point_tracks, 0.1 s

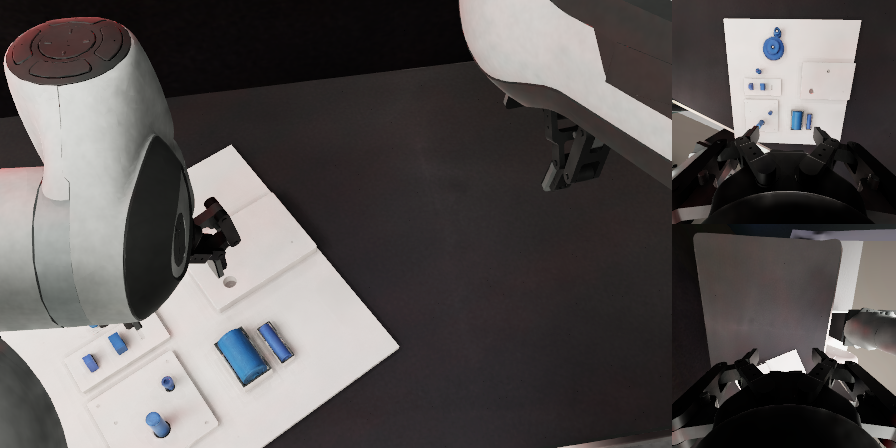R 176 -74 609, 1 50 87, 23 84 -49, 85. L -157 67 675, -2 51 86, 79 -51 32, 85. Camera 797, 0 -52 -85
0: (574.5, 40.6, 0.505)
1: (514.1, 95.3, 0.635)
2: (558.3, 188.6, 0.583)
10: (148.6, 231.0, 0.572)
11: (220.9, 264.4, 0.692)
12: (127.4, 323.2, 0.658)

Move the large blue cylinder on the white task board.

10: (142.0, 232.3, 0.560)
11: (219.3, 267.3, 0.678)
12: (123.2, 326.4, 0.646)
